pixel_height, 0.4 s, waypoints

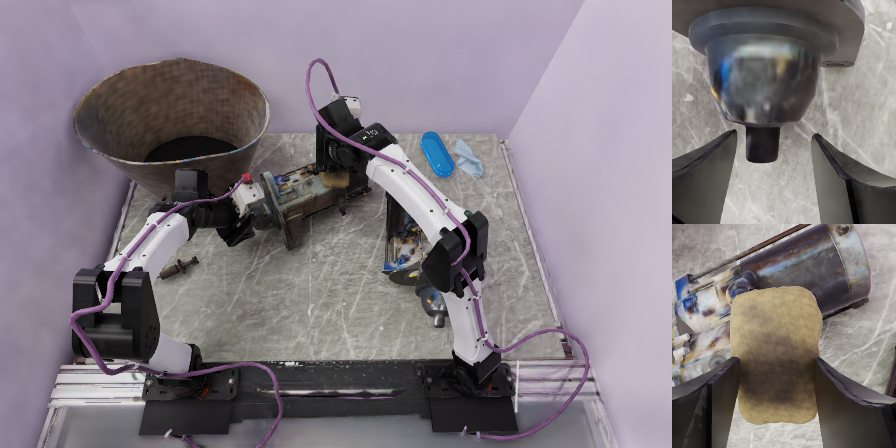R 20 743 616, -13 72 68, 99 9 9, 53. L -191 844 509, 62 65 44, 48 12 -87, 56. Camera 960, 3 86 52, 100 -3 0

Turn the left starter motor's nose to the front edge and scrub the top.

R354151221492466507483 L246222116501499500499
